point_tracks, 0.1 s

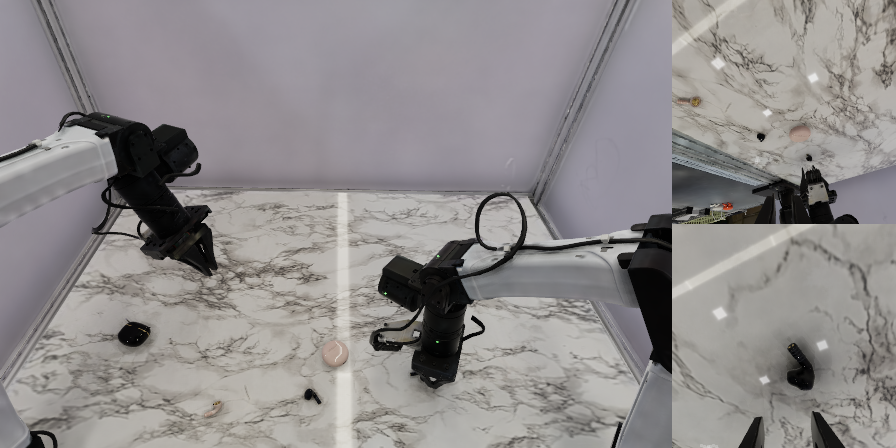R 167 255 677, 6 79 61, 39 -58 72, 30. L -209 70 652, 41 75 52, 47 -66 58, 12. Camera 673, 2 -75 -66
0: (441.5, 329.4, 0.605)
1: (431.2, 387.2, 0.659)
2: (437.5, 361.9, 0.696)
10: (160.6, 210.5, 0.589)
11: (214.0, 259.9, 0.661)
12: (201.3, 273.9, 0.642)

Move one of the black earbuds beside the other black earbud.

0: (440.6, 320.2, 0.603)
1: (425.2, 375.9, 0.663)
2: (431.5, 350.7, 0.699)
10: (160.6, 210.5, 0.589)
11: (213.8, 260.0, 0.660)
12: (201.4, 273.8, 0.643)
